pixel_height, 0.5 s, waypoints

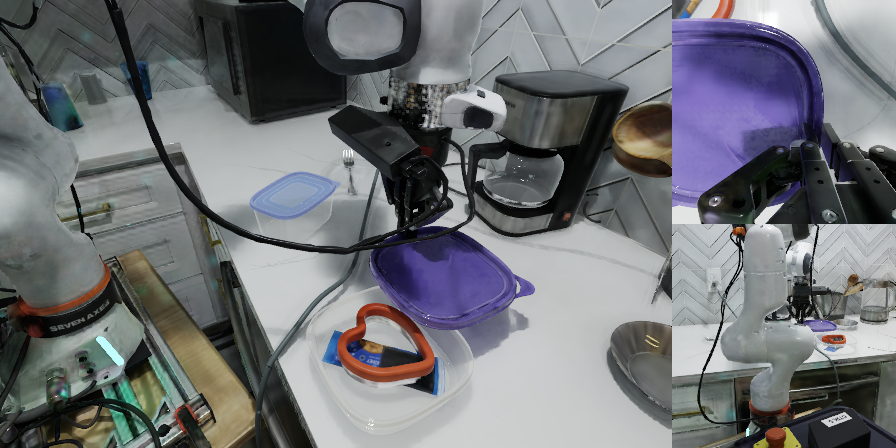R 99 311 429, -1 100 2, -45 -2 89, 11. Camera 398, -1 57 82, 100 2 0

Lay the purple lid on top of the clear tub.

R370254098498502499489
